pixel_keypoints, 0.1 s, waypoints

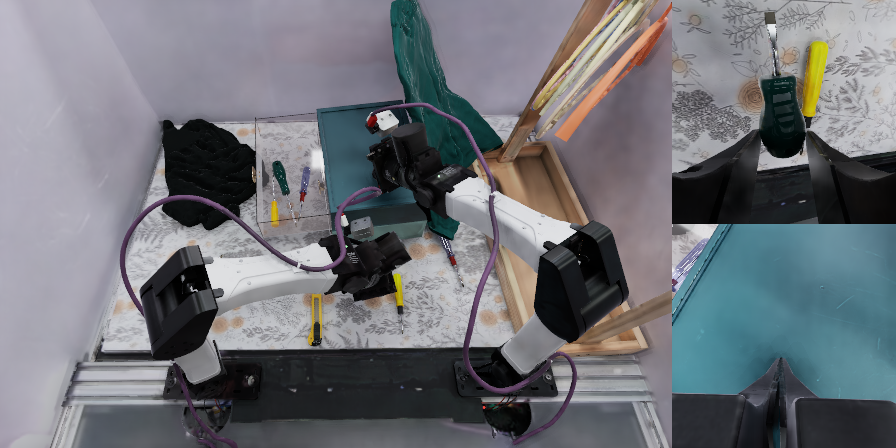R 89 -117 852, -43 -34 84, 85 -48 24, 0. L 90 138 814, 26 11 96, 94 -28 -22, 35. Camera 853, -3 -52 -85

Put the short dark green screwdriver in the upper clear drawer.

R570455513537443518545437518 L517573454534571466524575456
